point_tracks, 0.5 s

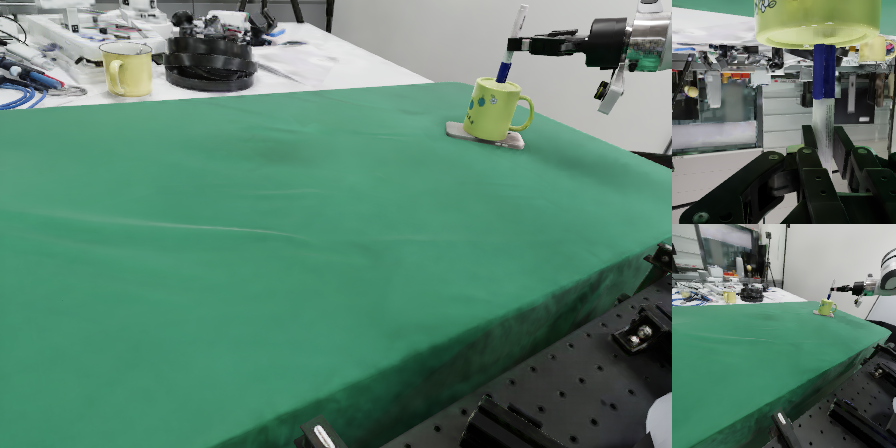R 317 -316 819, -86 -17 48, -51 40 -76, 14. Camera 315, 12 -84 -53
0: (593.1, 42.7, 0.762)
1: (518.3, 43.2, 0.833)
2: (514.2, 45.2, 0.806)

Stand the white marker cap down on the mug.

0: (590.4, 45.1, 0.769)
1: (515.6, 46.5, 0.835)
2: (513.1, 47.9, 0.820)
